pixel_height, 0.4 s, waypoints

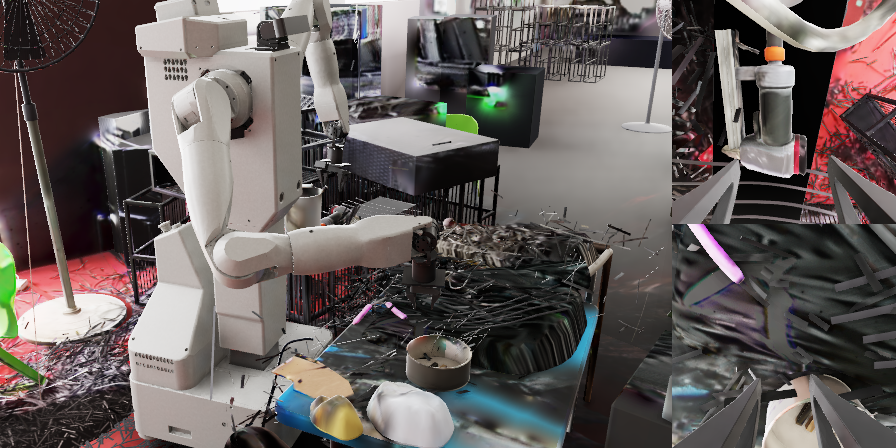R 218 764 1506, 6 97 23, 98 -1 -19, 37. L -14 722 2373, -9 99 -14, -87 -1 50, 66. Camera 1381, 0 34 94, 100 0 0

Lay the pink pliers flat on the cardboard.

R399286609503442501501 L332187659500500500499
